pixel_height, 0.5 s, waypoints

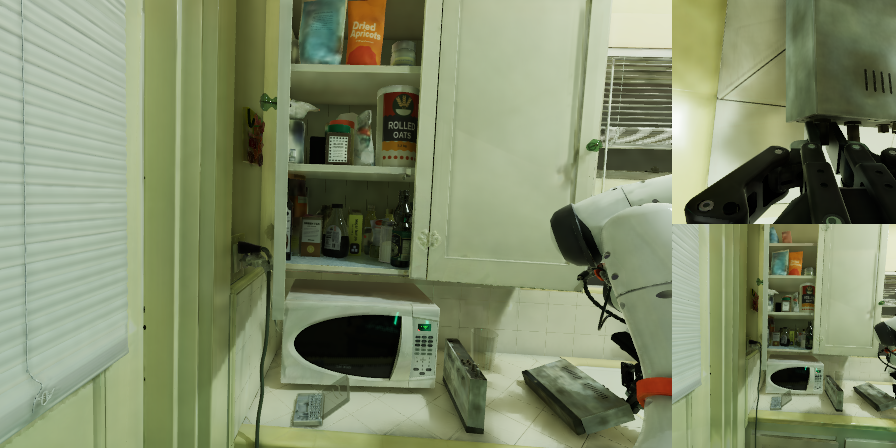R 761 475 780, -18 94 29, -9 -31 95, 12. Camera 553, 0 6 100, 100 -4 0

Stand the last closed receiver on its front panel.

R619390120496502468488
